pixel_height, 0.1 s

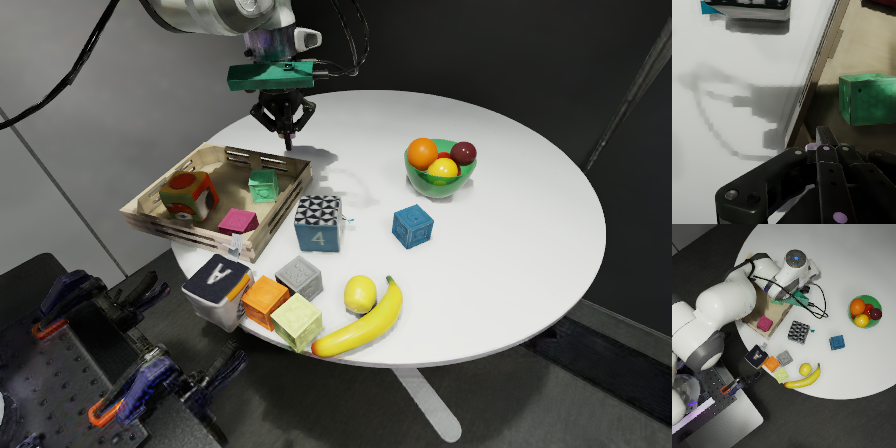R -108 348 612, 2 100 -2, -100 3 5, 0. Camera 478, -2 69 73, 100 3 0

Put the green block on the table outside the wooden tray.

R286145127501500500540
